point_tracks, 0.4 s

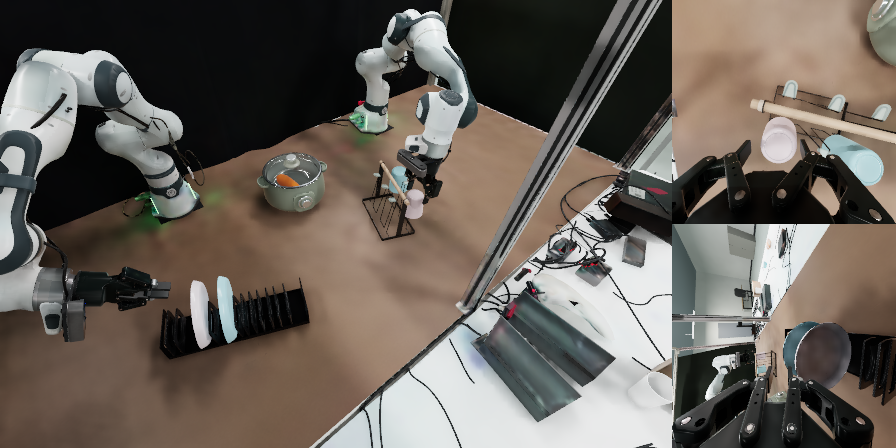R -411 158 777, 86 12 50, -43 71 56, 27. L 283 -99 1141, -11 73 67, -51 -62 59, 80. Camera 913, 0 -70 -72
0: (102.5, 289.2, 0.717)
1: (165.0, 284.4, 0.764)
2: (162.4, 296.1, 0.790)
10: (426.9, 166.6, 1.060)
11: (407.6, 187.8, 1.171)
12: (426.4, 204.1, 1.112)

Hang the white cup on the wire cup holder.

0: (102.6, 289.4, 0.718)
1: (165.1, 284.5, 0.765)
2: (162.5, 296.2, 0.791)
10: (431.8, 142.6, 1.000)
11: (411.1, 167.2, 1.111)
12: (431.3, 183.3, 1.053)
